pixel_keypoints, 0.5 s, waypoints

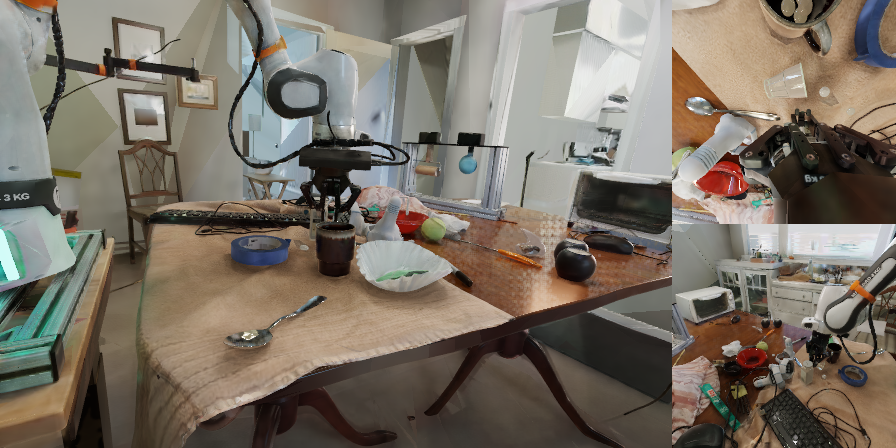R -15 -6 777, -5 92 38, -100 -6 2, 25. Camera 236, 6 -97 -23

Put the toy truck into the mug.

R505360293505462273497459289
